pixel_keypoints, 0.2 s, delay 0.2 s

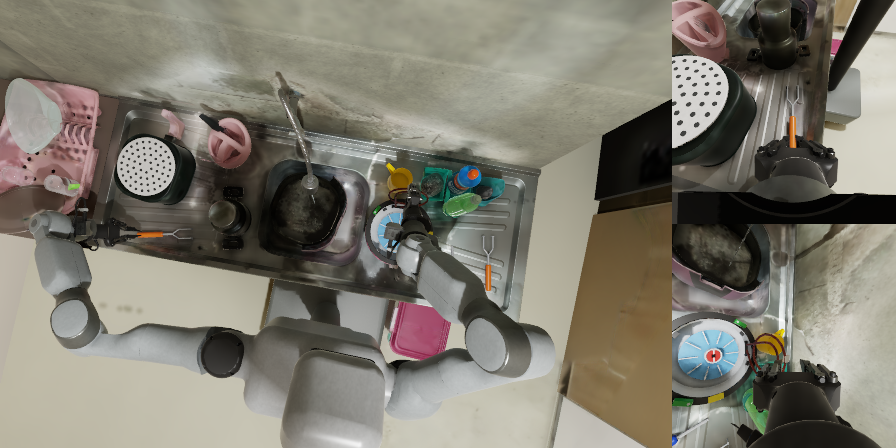R 224 -100 1277, 9 -57 82, 10 -81 -58, 39. L -668 32 1437, 47 6 88, 3 100 -8, 14. Camera 1490, 0 -9 -100

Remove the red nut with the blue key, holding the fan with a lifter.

R578495509571469504576449508 L278513513310526511311504512
